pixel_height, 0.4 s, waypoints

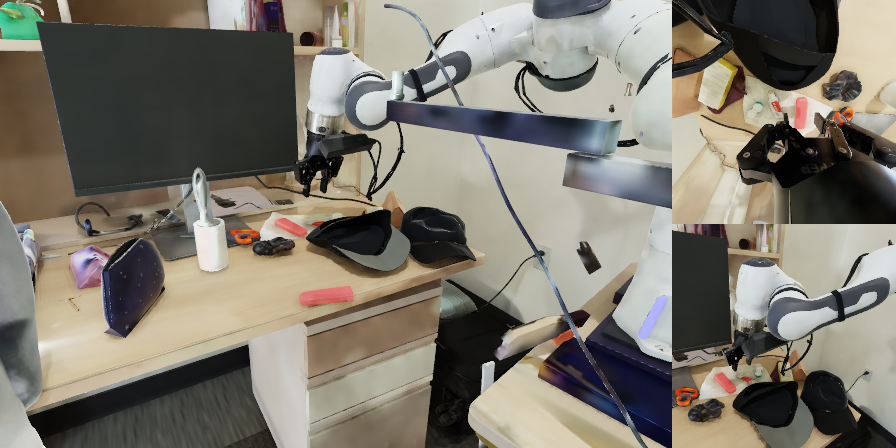R -54 311 1023, -14 97 21, -79 2 -62, 50. Camera 446, 0 37 93, 100 0 0

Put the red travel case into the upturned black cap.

R304208082491497496501
